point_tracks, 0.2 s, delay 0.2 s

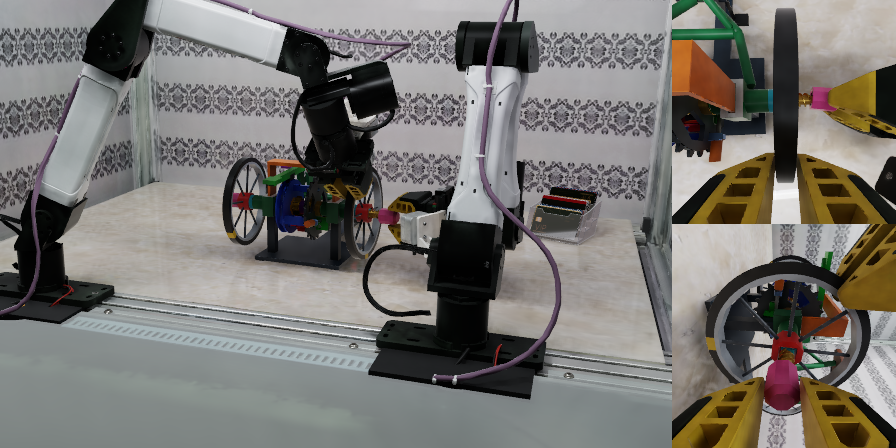R 94 -10 1202, -89 -9 45, -4 -96 -28, 23. L 23 -49 1157, 23 65 72, 92 8 -37, 12. Camera 398, 1 -96 -27
0: (469.0, 224.2, 1.148)
1: (395.9, 230.5, 1.208)
2: (395.3, 204.4, 1.196)
10: (332.3, 134.0, 1.070)
11: (360.7, 192.8, 1.151)
12: (341.3, 191.4, 1.162)

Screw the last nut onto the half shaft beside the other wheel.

0: (466.0, 221.3, 1.153)
1: (392.4, 227.2, 1.208)
2: (391.9, 203.3, 1.197)
10: (332.1, 134.2, 1.071)
11: (356.2, 192.3, 1.155)
12: (344.0, 191.3, 1.162)
